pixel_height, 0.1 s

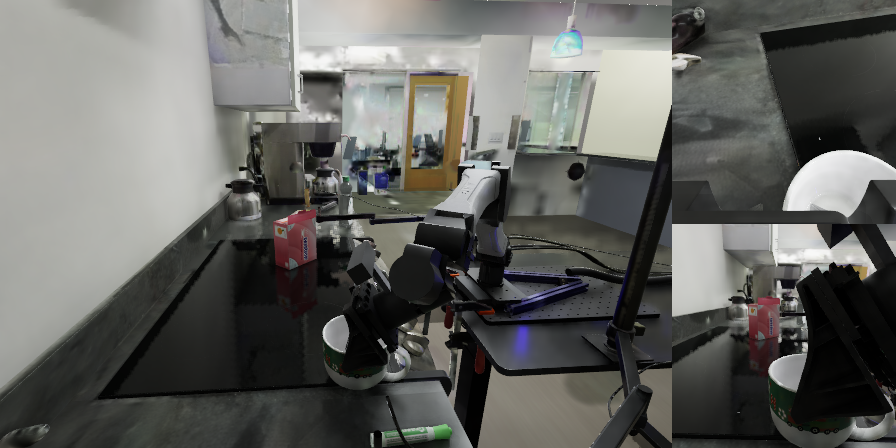R 24 359 448, -80 58 13, 17 0 99, 42. Camera 441, 0 29 96, 100 0 0

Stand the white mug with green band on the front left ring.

R348363070500499500499
